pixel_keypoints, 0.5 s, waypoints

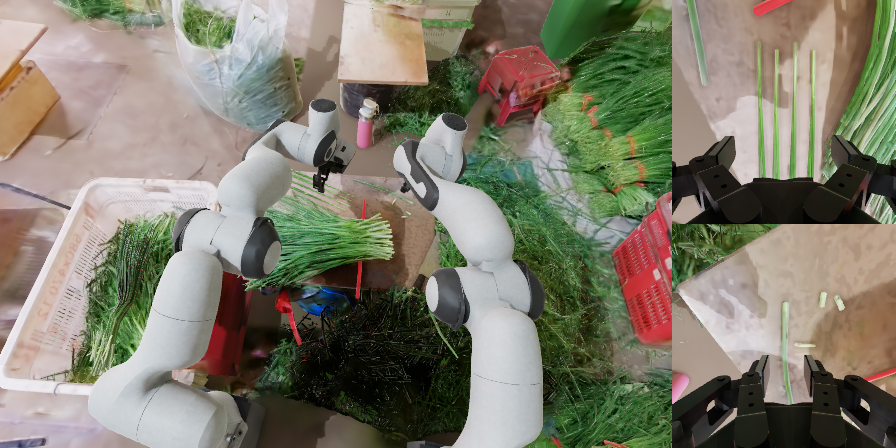R 234 -130 1263, -20 40 89, -51 74 -45, 32. L -28 -145 1286, 1 51 86, -45 77 -45, 85. Camera 1130, -1 -50 -86

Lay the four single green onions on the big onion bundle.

R578428551562438547554458545 L496417525488467524503433522
